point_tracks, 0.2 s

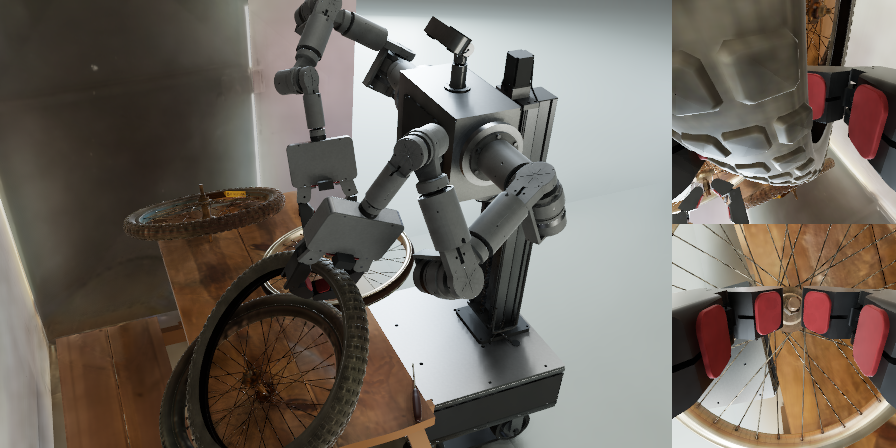R -4 55 1917, 14 97 21, -99 15 -3, 3. L -69 159 1551, -46 64 61, -87 -20 -45, 1. Camera 1285, 0 -83 -56
0: (328.2, 201.3, 1.892)
1: (338.7, 243.6, 1.917)
2: (330.4, 244.9, 1.917)
10: (329.4, 263.0, 1.478)
11: (300.4, 295.4, 1.547)
12: (308.9, 296.8, 1.556)

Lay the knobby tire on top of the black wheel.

0: (325.6, 202.4, 1.893)
1: (335.5, 244.8, 1.917)
2: (328.3, 245.7, 1.919)
10: (331.9, 265.0, 1.484)
11: (304.3, 297.7, 1.553)
12: (312.4, 299.0, 1.562)
